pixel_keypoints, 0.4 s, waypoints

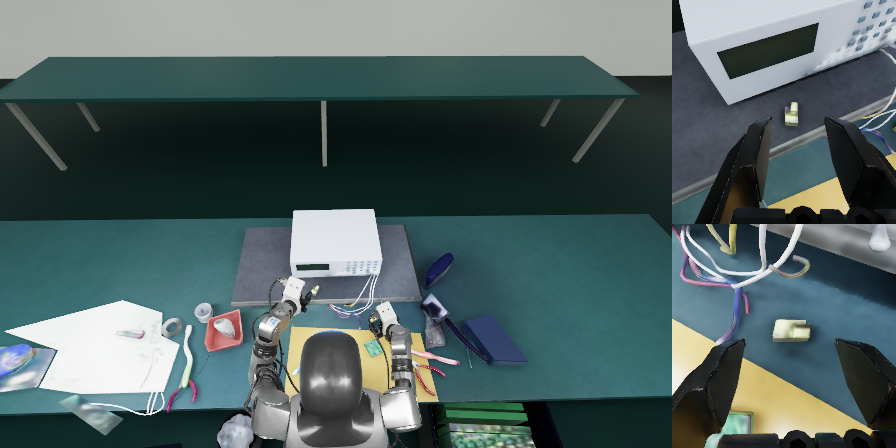R 152 352 1110, -33 -2 94, 90 -31 31, 64. L -104 222 1009, 33 -25 91, 92 30 -25, 37. Camera 1111, 1 -66 -75

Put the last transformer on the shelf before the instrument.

R554658530531646529547634525 L451628500477606499460595501
